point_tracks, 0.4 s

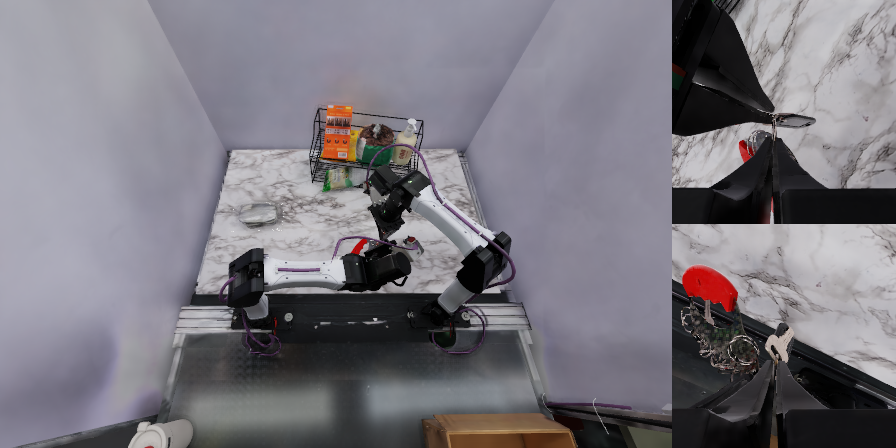R 148 39 853, -22 43 87, 88 -30 37, 3. L 142 71 833, 42 -47 78, 60 79 15, 1. Camera 956, 1 -49 -87
0: (397.9, 219.6, 0.748)
1: (379.0, 237.3, 0.848)
2: (384.8, 235.0, 0.857)
10: (368.9, 269.3, 0.739)
11: (383.1, 249.1, 0.834)
12: (379.2, 243.8, 0.831)

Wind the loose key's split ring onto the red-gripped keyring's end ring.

0: (398.6, 219.8, 0.747)
1: (379.5, 236.9, 0.848)
2: (384.6, 235.1, 0.856)
10: (368.9, 269.3, 0.739)
11: (383.0, 248.9, 0.834)
12: (379.3, 244.0, 0.831)
